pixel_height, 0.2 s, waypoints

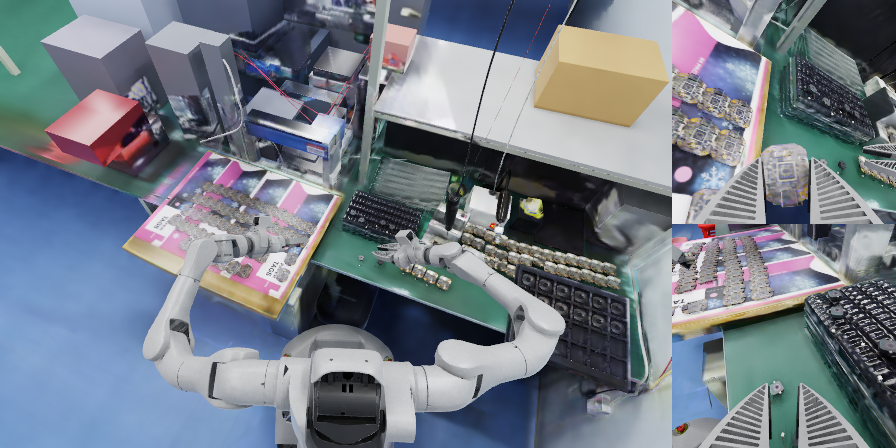R 188 1227 714, -61 66 44, 63 8 77, 27. L -116 1166 723, 63 62 47, 77 -57 -29, 45. Camera 1332, 2 82 57, 100 -2 0

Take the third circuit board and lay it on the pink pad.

R380253091490507486502 L288250140507502523488
